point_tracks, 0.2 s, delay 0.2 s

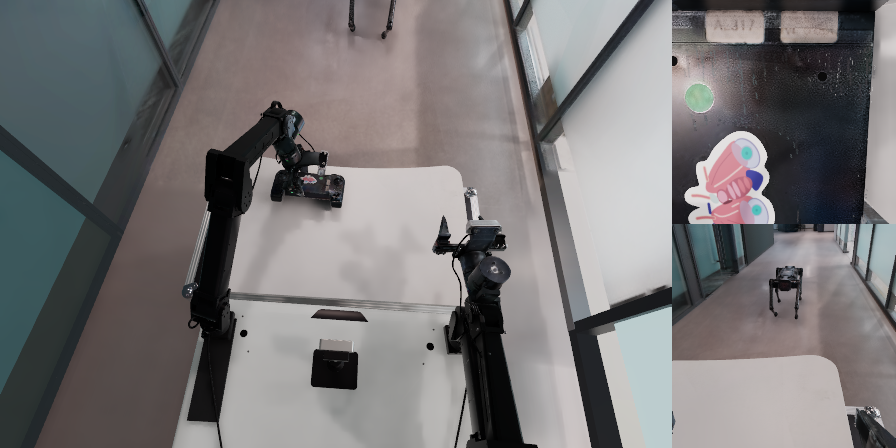R 311 -7 868, -3 -84 55, 100 0 6, 88. L -99 -123 1072, 27 58 77, -11 81 -58, 79. Camera 920, 1 -47 -88
0: (474.1, 265.0, 0.803)
1: (440.8, 221.0, 0.865)
2: (483.6, 221.2, 0.871)
10: (288.7, 154.5, 0.980)
11: (300.7, 195.9, 1.043)
12: (305.9, 171.6, 1.100)

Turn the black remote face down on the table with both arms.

0: (475.4, 246.3, 0.810)
1: (425.5, 216.3, 0.847)
2: (460.2, 199.4, 0.877)
10: (284.1, 152.5, 0.907)
11: (313.5, 187.1, 0.963)
12: (316.8, 171.0, 0.995)
